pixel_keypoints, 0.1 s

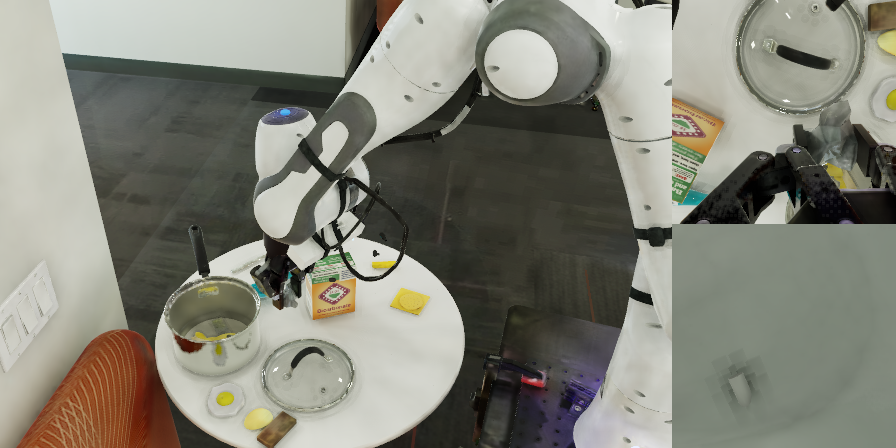R -84 124 1181, -3 82 58, -69 40 -60, 38. Camera 973, 0 -81 -59

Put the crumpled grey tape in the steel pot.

R398509529409587518400595538
